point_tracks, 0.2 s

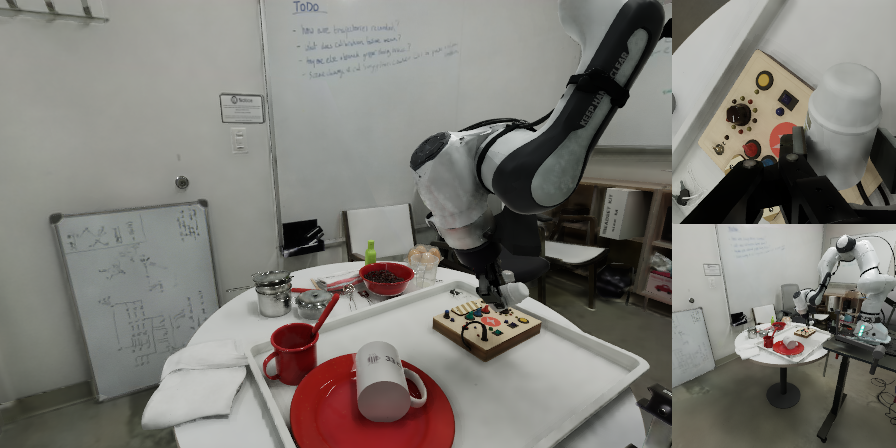R 317 136 629, 53 73 43, -34 65 -68, 41. Camera 445, -3 -97 -26
0: (478.4, 251.0, 0.577)
1: (499.8, 281.8, 0.650)
2: (499.8, 306.9, 0.608)

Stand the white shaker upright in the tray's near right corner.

0: (489.5, 256.9, 0.572)
1: (520.3, 294.8, 0.618)
2: (522.6, 303.2, 0.602)
